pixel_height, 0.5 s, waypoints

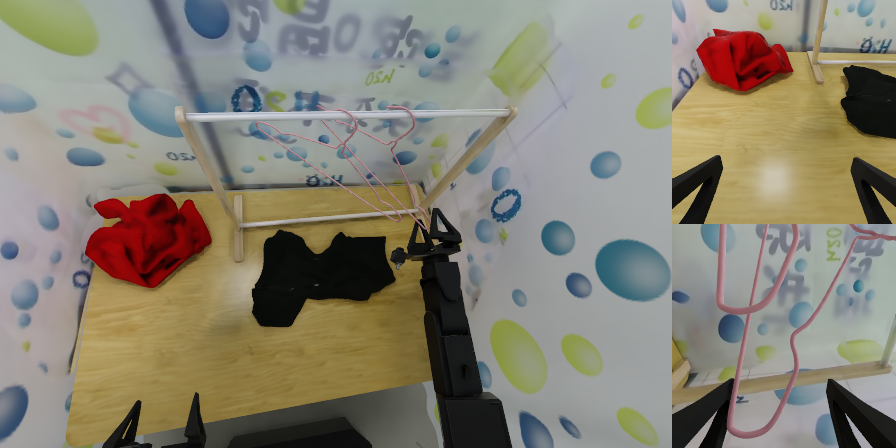R 299 551 275, -9 -9 99, 11 -99 -8, 71. L -226 660 -98, -9 36 93, 99 -3 11, 100. Base. Camera 794, 13 90 41, 99 -15 0

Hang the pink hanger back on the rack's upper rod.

R422225241499499500522 L167404134500500500499
